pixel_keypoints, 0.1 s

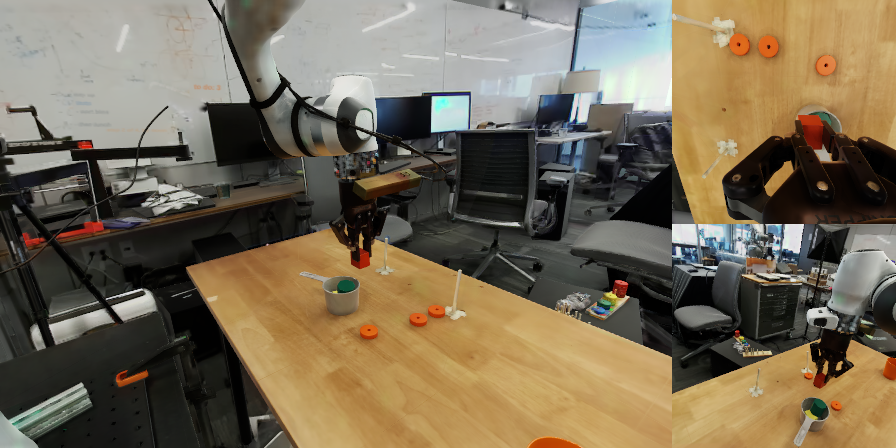R 55 63 711, 8 94 32, -83 24 -51, 28. Camera 425, -5 -95 -31

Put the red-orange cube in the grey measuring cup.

R506461527512539514505542534
